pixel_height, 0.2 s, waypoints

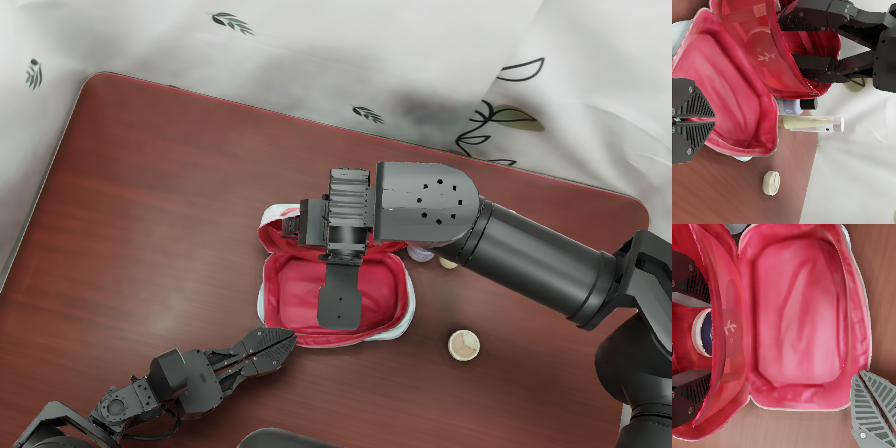R -17 929 244, -8 98 19, -100 -9 4, 61. L -72 965 94, 81 38 45, 48 1 -88, 3. Camera 1018, 0 96 27, 100 0 0

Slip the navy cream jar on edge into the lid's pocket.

R325231113500500500501 L285340053500500500499
